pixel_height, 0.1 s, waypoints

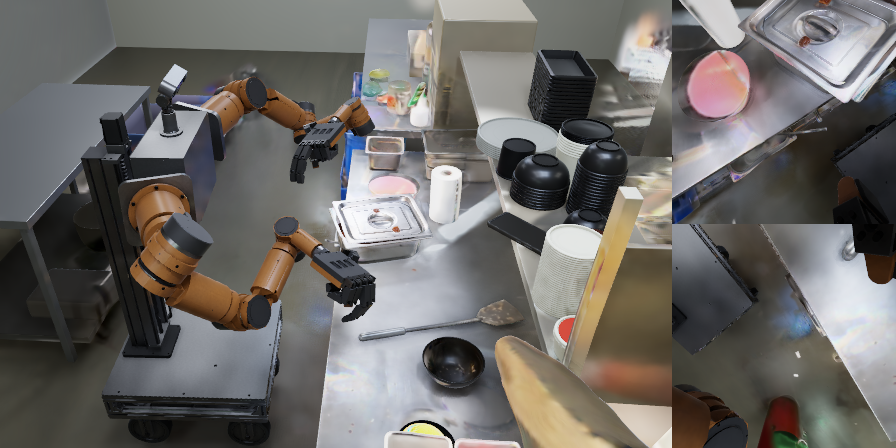R 41 1161 1257, -13 98 -13, -21 10 97, 36, tips -96 -77 146, -94 -112 148, -71 -130 147, -38 -91 42, -19 -109 35. L -75 1087 1952, 7 100 2, 10 1 -99, 151, tips -94 47 167, -184 208 115, -160 232 111, -37 90 43, -19 109 34. Base. Camera 1324, 0 56 83, 100 0 0

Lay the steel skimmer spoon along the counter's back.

R350311163500500500499t500500500i500500500m500500500r500500500l500500499 L316170237500500500500t500499500i501499501m500500500l500500500 B515502503
